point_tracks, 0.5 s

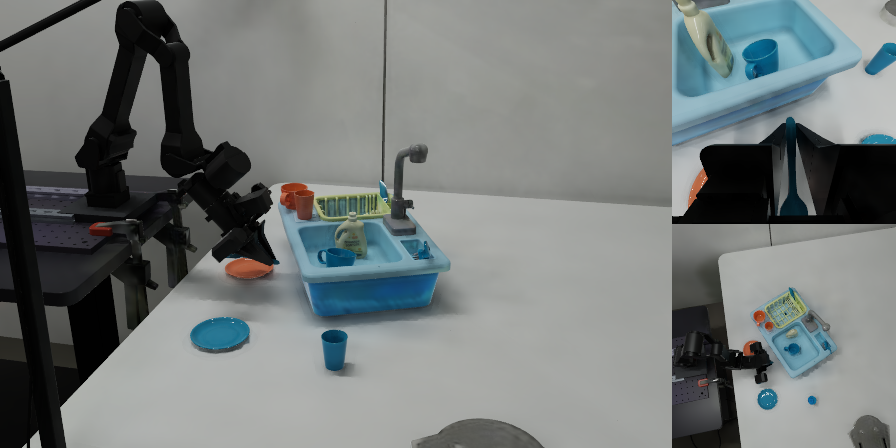R -125 64 1230, 66 73 16, -19 37 -91, 10. Camera 590, 0 -93 -37
0: (224.5, 210.9, 1.210)
1: (271.0, 255.0, 1.243)
2: (266.5, 261.7, 1.216)

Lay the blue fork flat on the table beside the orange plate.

0: (225.9, 226.1, 1.221)
1: (271.4, 270.1, 1.252)
2: (267.7, 276.0, 1.229)
